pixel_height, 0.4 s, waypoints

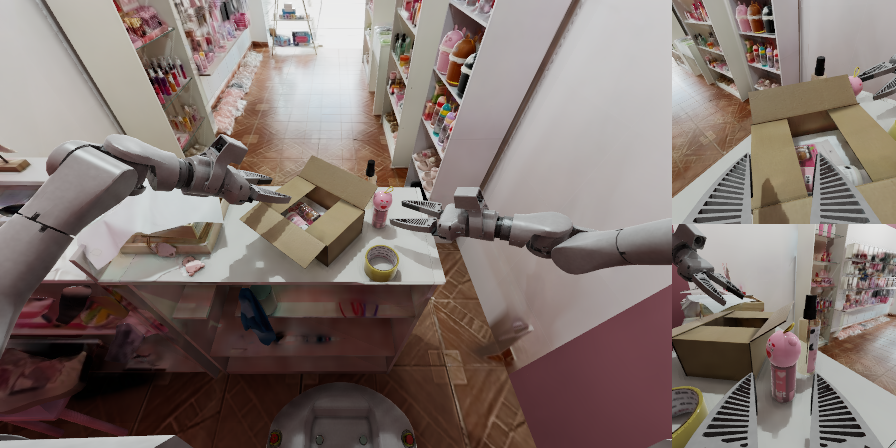R 186 544 543, -81 31 50, 53 0 85, 74. L -157 475 559, 56 62 54, 65 7 -76, 81. Base. Head 0 48. Camera 624, 0 74 68, 100 0 0

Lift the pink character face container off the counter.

R378215034500500500501 L277190149500500500502 B500500500 E500499
